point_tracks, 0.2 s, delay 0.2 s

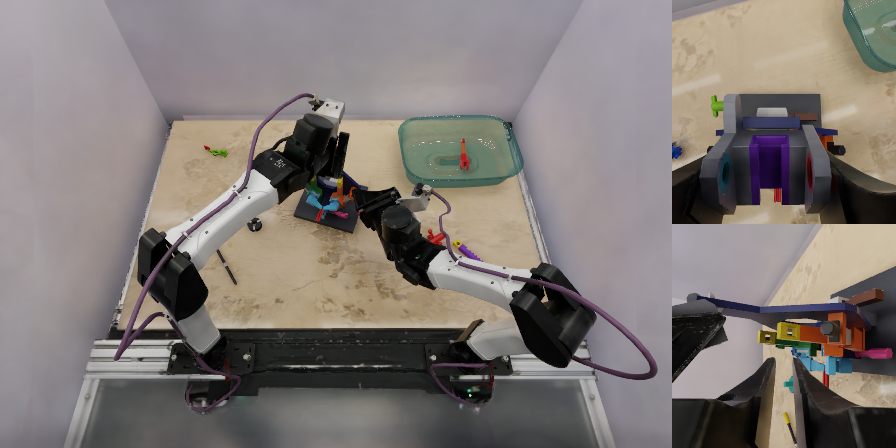R 56 -71 896, -22 -75 62, 43 50 75, 16. L -24 -157 882, 26 -45 86, 95 27 -14, 60. Camera 954, 0 -48 -87
0: (374.0, 232.9, 0.821)
1: (356.8, 189.7, 0.882)
2: (362.7, 198.3, 0.909)
10: (309.6, 173.9, 0.779)
11: (342.3, 161.1, 0.876)
12: (309.8, 152.6, 0.888)

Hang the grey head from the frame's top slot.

0: (373.9, 232.9, 0.821)
1: (356.7, 189.7, 0.882)
2: (362.6, 198.3, 0.909)
10: (310.0, 176.2, 0.783)
11: (334.5, 159.0, 0.880)
12: (318.9, 154.9, 0.886)
